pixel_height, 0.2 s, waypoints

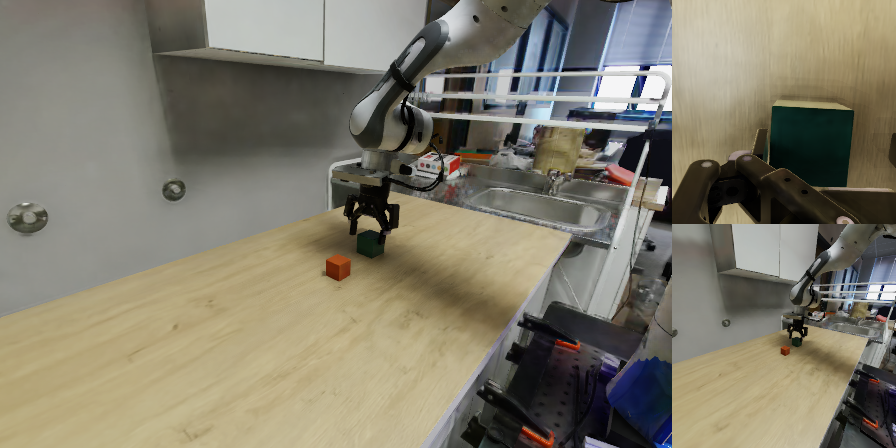R 83 343 775, -12 98 -17, -74 2 67, 88. Camera 374, 1 36 93, 100 -2 0

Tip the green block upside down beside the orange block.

R372237041538502468501
